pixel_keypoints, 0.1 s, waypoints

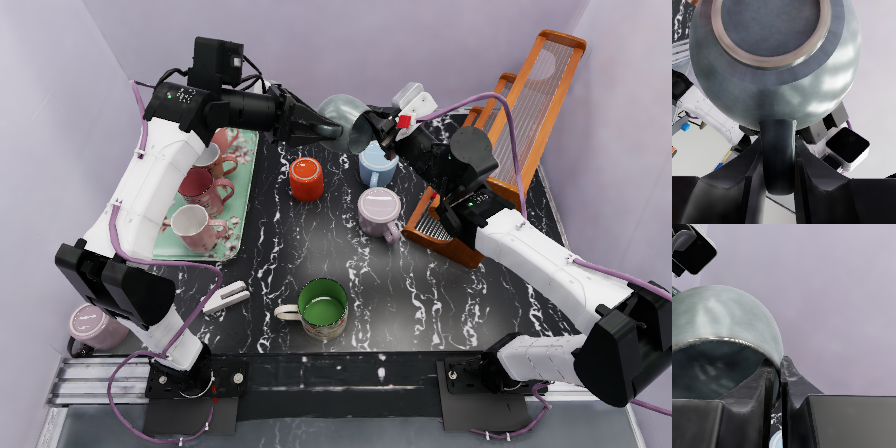R 58 -192 655, -68 -71 16, 72 -70 -2, 6. L -14 -155 622, 90 1 43, 24 -85 -48, 16. Camera 852, -1 -51 -86

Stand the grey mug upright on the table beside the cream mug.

R587395479532322467541310467 L419347515495340515487388525
